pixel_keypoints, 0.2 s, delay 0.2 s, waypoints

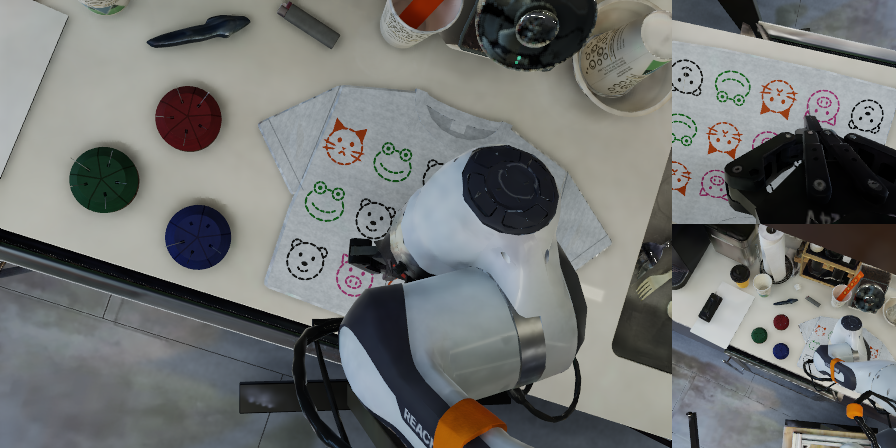R 63 54 787, -16 24 96, -98 -14 -13, 2. Camera 1010, 15 -1 -99

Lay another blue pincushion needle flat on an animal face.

R625554523594596515580591515
